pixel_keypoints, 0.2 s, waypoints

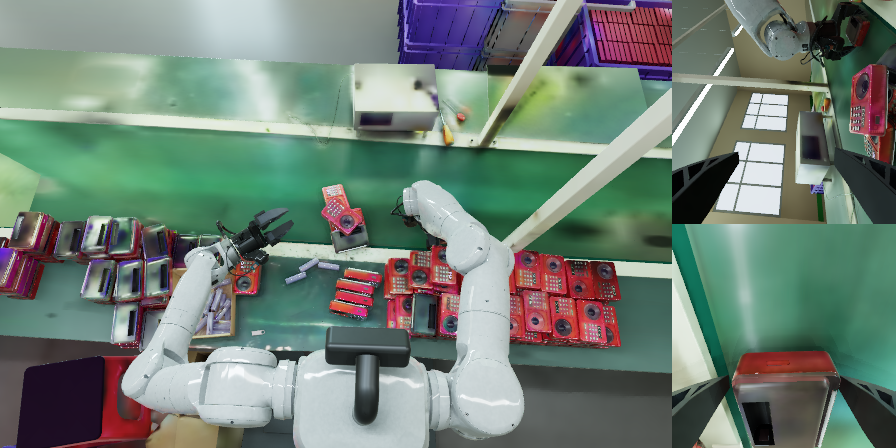R 329 26 1385, 34 37 87, 5 -93 37, 88. L -136 -17 1187, 83 -52 17, 7 41 91, 89. Camera 1315, 1 -38 -93

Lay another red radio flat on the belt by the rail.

R594477467597526471597473472 L414525500454504503448477497
